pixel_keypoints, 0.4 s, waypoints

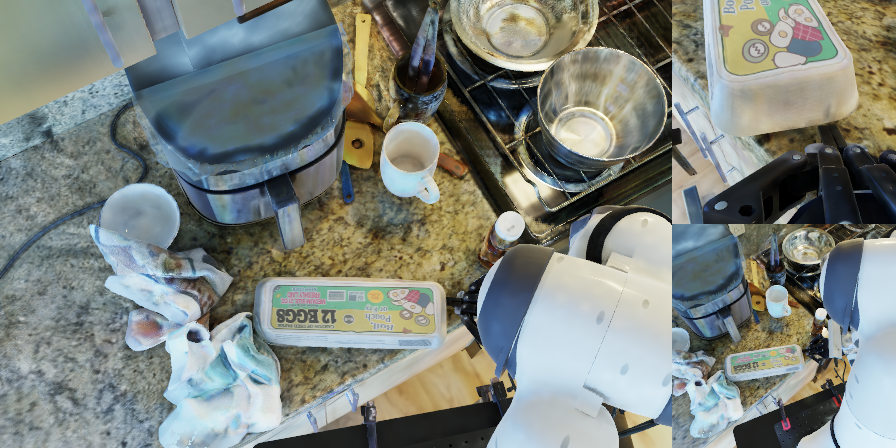R 180 124 1319, -80 -4 60, 26 -92 30, 1. Camera 1284, 0 -32 -95

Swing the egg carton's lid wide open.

R685624472612627474616604476
